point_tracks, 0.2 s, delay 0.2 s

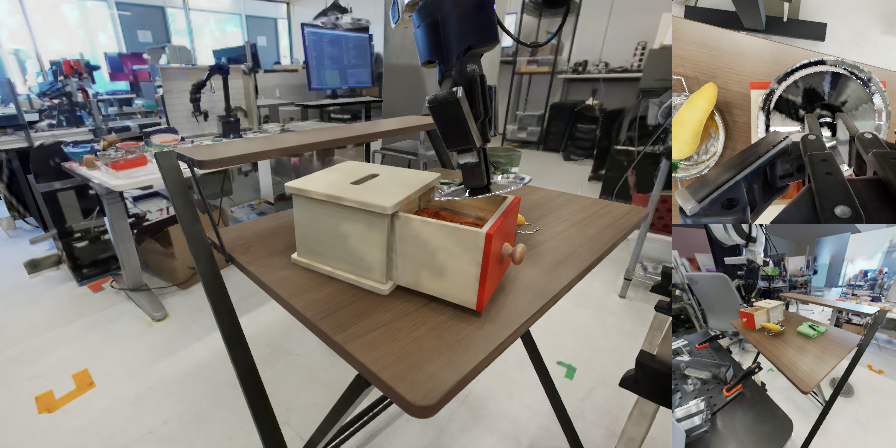R 147 -53 375, 24 95 21, -58 31 -75, 18. Camera 235, -3 -92 -38
0: (458.2, 52.3, 0.350)
1: (482.1, 169.3, 0.389)
2: (471.7, 176.6, 0.360)

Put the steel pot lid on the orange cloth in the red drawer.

0: (441.4, 48.9, 0.357)
1: (465.9, 165.1, 0.389)
2: (459.5, 168.9, 0.375)
